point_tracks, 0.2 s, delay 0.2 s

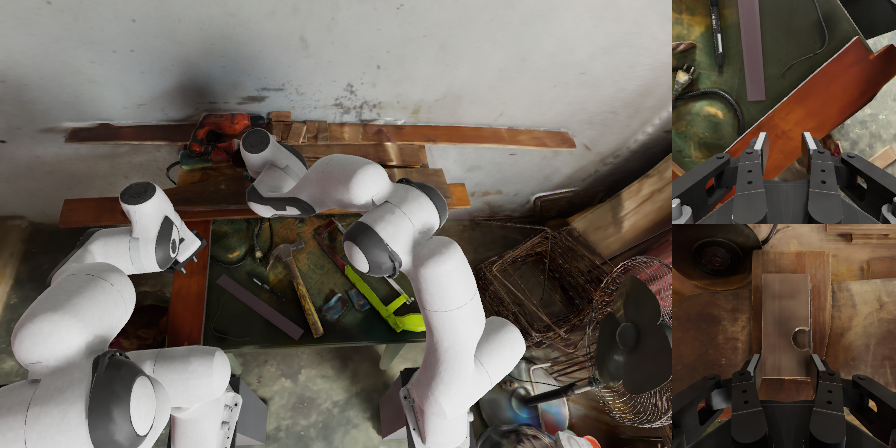R -214 -130 1306, -7 21 98, 100 4 6, 41. L -398 103 1099, -2 50 86, -60 69 -41, 31. Camera 1196, 2 -51 -86
0: (264.6, 170.1, 1.189)
1: (258.7, 182.4, 1.304)
2: (278.3, 183.3, 1.308)
10: (171.9, 241.5, 0.996)
11: (179.2, 269.6, 1.089)
12: (193.7, 255.7, 1.110)

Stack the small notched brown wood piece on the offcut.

0: (266.0, 172.7, 1.198)
1: (267.0, 184.4, 1.315)
2: (273.8, 184.7, 1.316)
10: (171.9, 241.6, 0.996)
11: (179.2, 269.7, 1.089)
12: (193.6, 255.8, 1.110)
